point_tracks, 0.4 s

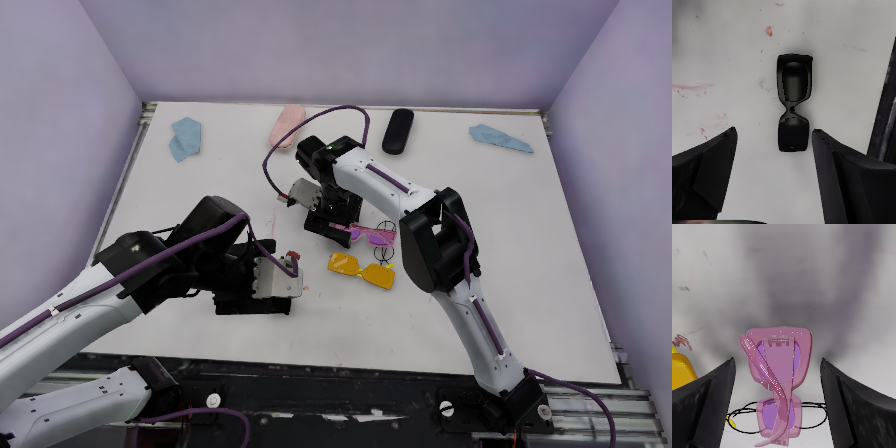R 27 15 868, -4 50 86, 30 -82 49, 69. L -144 106 664, 48 26 84, -1 96 -29, 63. Camera 778, 0 -49 -87
0: (351.5, 201.9, 0.765)
1: (342.3, 246.8, 0.847)
2: (353.0, 215.0, 0.890)
10: (202.3, 273.9, 0.563)
11: (253.4, 307.4, 0.652)
12: (256.7, 260.8, 0.676)

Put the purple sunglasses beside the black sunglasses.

0: (354.7, 203.4, 0.769)
1: (345.5, 247.5, 0.851)
2: (355.8, 217.4, 0.893)
10: (202.3, 274.1, 0.563)
11: (253.4, 307.7, 0.652)
12: (256.6, 260.7, 0.676)
